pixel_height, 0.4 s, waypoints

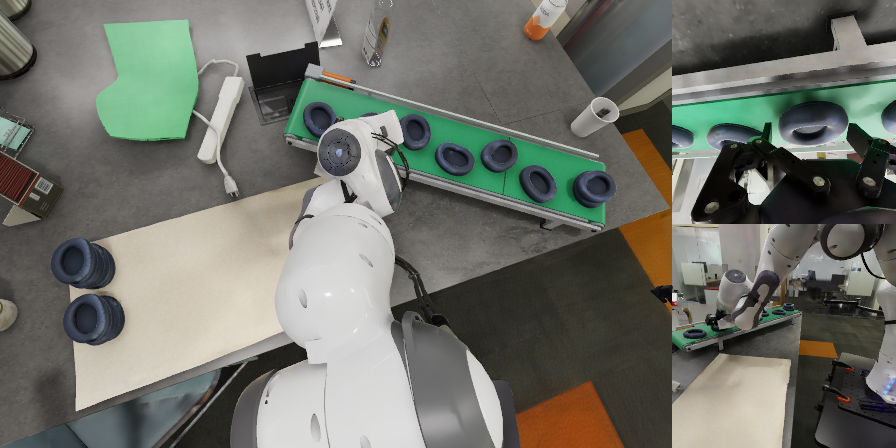R 147 715 474, 29 75 60, -89 -1 45, 88. Camera 818, 9 94 32, 100 -9 0

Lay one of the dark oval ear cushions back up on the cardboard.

R370128098500499498500
